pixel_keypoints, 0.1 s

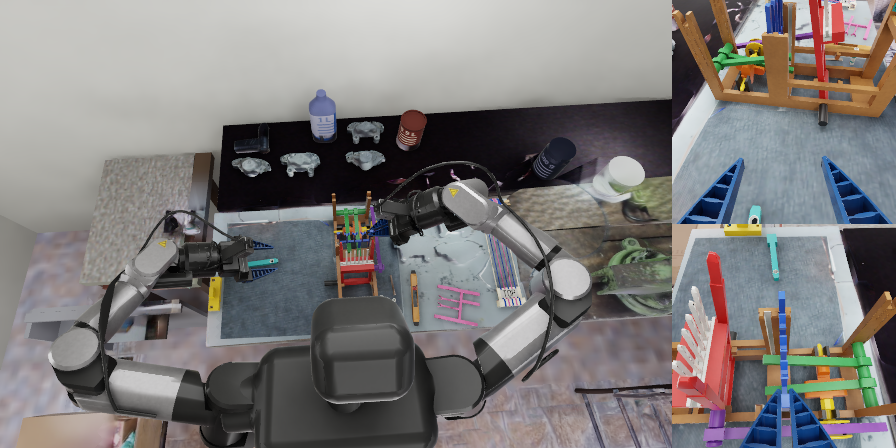R 101 22 1027, -69 32 65, -6 -92 39, 6. L -179 95 1029, 85 0 52, 23 89 -38, 59. Camera 1133, -2 -39 -92

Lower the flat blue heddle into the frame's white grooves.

R571492508537518509536509506 L392555500438574498433530501
